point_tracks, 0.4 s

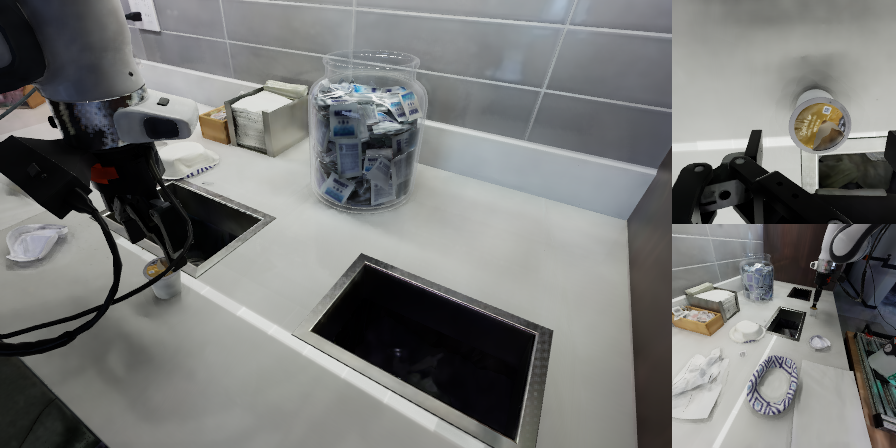R -237 40 475, -1 80 60, -81 -36 46, 87. Camera 389, 1 -80 -60
0: (128.9, 174.9, 0.403)
1: (183.6, 270.9, 0.450)
2: (136.7, 238.9, 0.500)

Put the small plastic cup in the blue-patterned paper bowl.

0: (129.9, 184.7, 0.409)
1: (183.7, 278.6, 0.456)
2: (137.2, 246.3, 0.505)
